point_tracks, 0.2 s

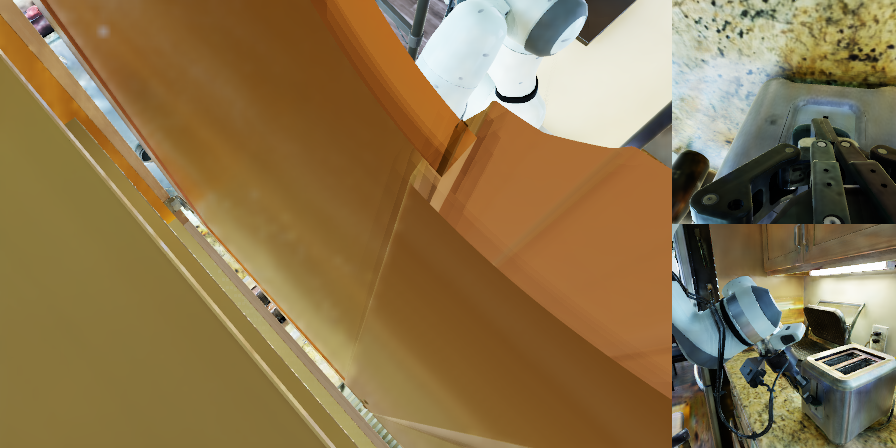R 0 75 1162, -47 39 79, 59 80 -4, 1. Camera 1484, 0 -35 -93
0: (360.6, 236.1, 1.067)
1: (333.3, 250.7, 1.162)
2: (338.3, 257.4, 1.161)

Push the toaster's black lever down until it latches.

0: (356.2, 242.5, 1.087)
1: (330.0, 255.9, 1.182)
2: (334.7, 262.3, 1.182)
